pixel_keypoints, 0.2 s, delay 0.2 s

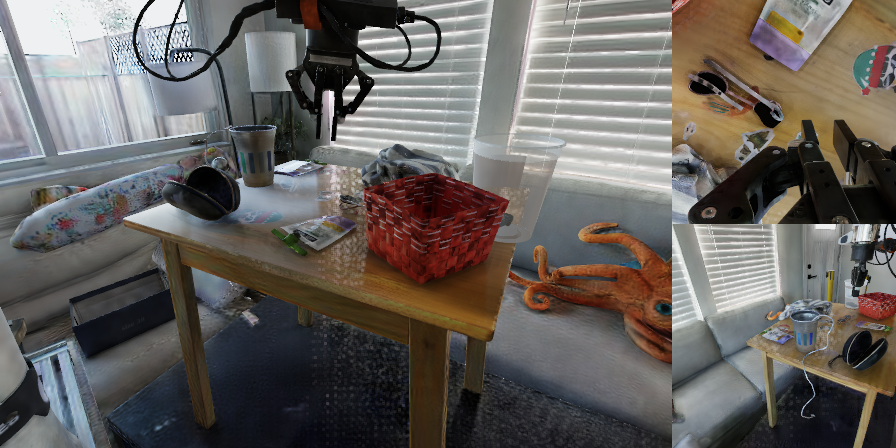R -15 -147 559, -8 89 44, -99 -11 5, 20. Camera 226, -2 -92 -39

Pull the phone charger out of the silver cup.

R472226607479345572455340589
